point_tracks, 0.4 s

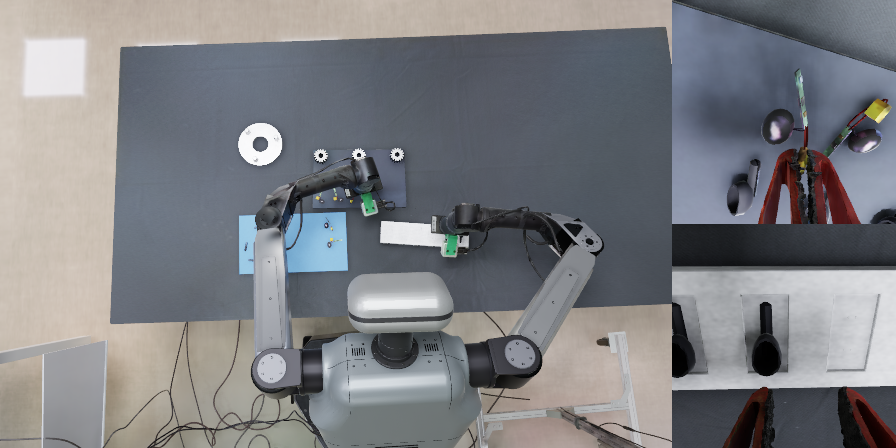R 321 10 1444, -5 13 99, -100 -6 -4, 28. L 76 -104 1471, 0 13 99, -96 28 -4, 4. Camera 1482, 0 -13 -99
0: (455.2, 222.1, 1.325)
1: (451.4, 227.8, 1.445)
2: (435.7, 226.8, 1.443)
10: (363.4, 181.2, 1.352)
11: (357.4, 191.0, 1.470)
12: (364.9, 188.8, 1.471)

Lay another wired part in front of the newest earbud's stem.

0: (456.7, 224.6, 1.326)
1: (453.2, 230.1, 1.446)
2: (437.2, 229.1, 1.444)
10: (364.6, 181.3, 1.357)
11: (359.1, 190.8, 1.475)
12: (365.4, 189.1, 1.476)
